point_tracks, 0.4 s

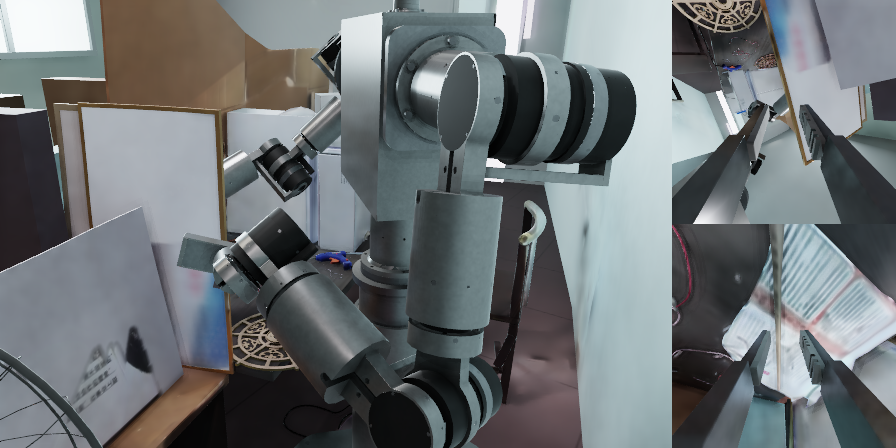R -426 211 1355, -14 95 29, 34 32 -88, 25. L -187 45 883, -24 -7 97, -94 -23 -25, 26. Base. Camera 704, 0 -94 -34
0: (178.0, 261.7, 1.320)
1: (175.1, 299.5, 1.375)
2: (176.2, 307.4, 1.335)
10: (230.5, 259.4, 0.767)
11: (214.3, 246.9, 0.877)
12: (240.9, 252.7, 0.889)
base: (0.000, 0.000, 0.000)

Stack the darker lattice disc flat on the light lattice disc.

0: (177.0, 253.5, 1.312)
1: (174.1, 291.8, 1.367)
2: (175.2, 299.5, 1.327)
10: (230.5, 259.4, 0.767)
11: (214.6, 247.0, 0.877)
12: (240.7, 252.6, 0.889)
